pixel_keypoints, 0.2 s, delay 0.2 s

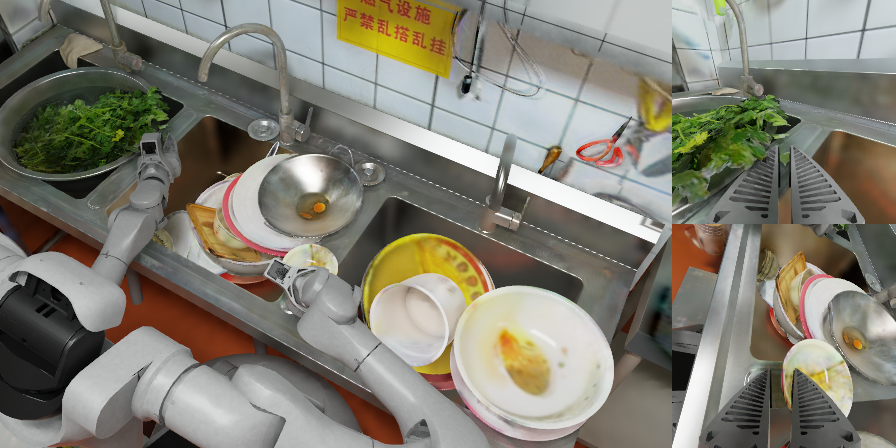R -87 138 1347, -23 7 97, 48 -86 18, 30. L -450 -224 1650, -11 -57 81, 99 -9 8, 13. Camera 1418, 1 -61 -79

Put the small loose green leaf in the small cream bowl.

R470597494454611494466577495 L324403494335369494325371494
